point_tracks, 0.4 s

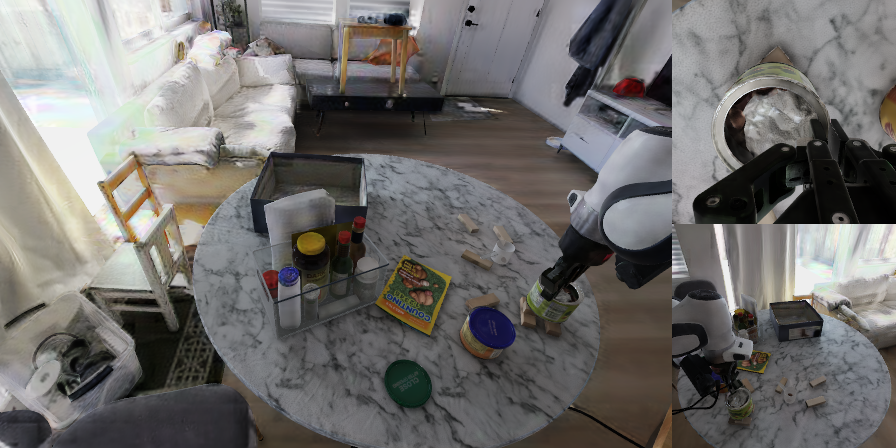R 431 139 656, -6 77 63, -88 26 -40, 9. Camera 604, 6 -78 -63
0: (581.9, 250.3, 0.580)
1: (554.4, 290.8, 0.662)
2: (545.5, 295.7, 0.651)

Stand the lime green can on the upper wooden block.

0: (579.1, 253.6, 0.587)
1: (551.1, 294.2, 0.666)
2: (545.0, 297.7, 0.658)
